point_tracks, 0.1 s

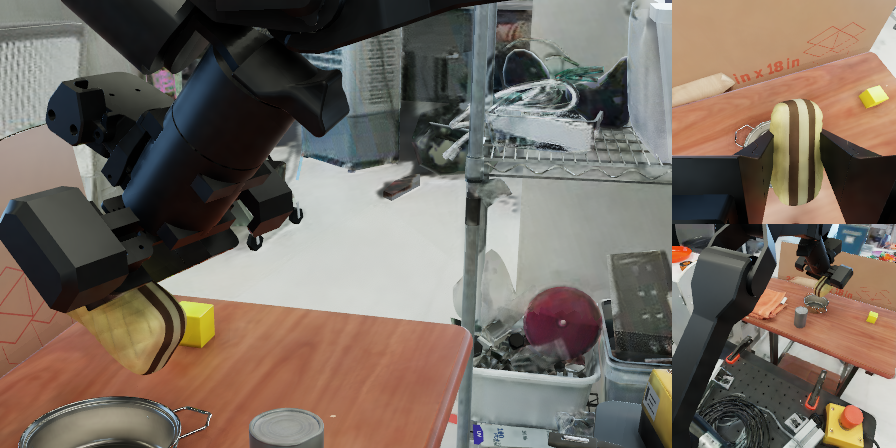R -138 39 586, -54 62 58, 57 -24 79, 31. Camera 335, 0 -95 -30
0: (201.3, 160.9, 0.517)
1: (81.2, 300.2, 0.566)
2: (143.4, 275.7, 0.606)

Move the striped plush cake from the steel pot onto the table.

0: (229.1, 126.6, 0.526)
1: (112.5, 270.0, 0.574)
2: (164.6, 250.8, 0.610)
